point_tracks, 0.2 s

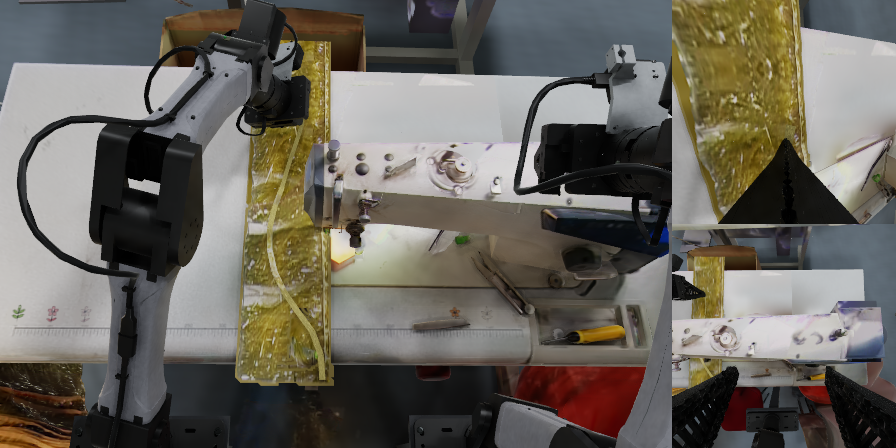R 266 -66 609, -3 -9 100, 100 3 3, 93. L -62 -176 934, 35 12 93, 94 -3 -35, 0. Camera 845, 4 -39 -92
0: (646.9, 160.8, 0.490)
1: (531.4, 161.0, 0.607)
2: (634.5, 164.7, 0.611)
10: (264.8, 92.8, 0.823)
11: (304.3, 116.9, 0.931)
12: (293.2, 118.1, 0.938)

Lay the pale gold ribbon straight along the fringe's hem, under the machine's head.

0: (646.7, 161.1, 0.490)
1: (530.8, 161.3, 0.608)
2: (634.9, 164.8, 0.611)
10: (274.6, 92.2, 0.844)
11: (315.3, 114.7, 0.949)
12: (304.6, 116.0, 0.957)
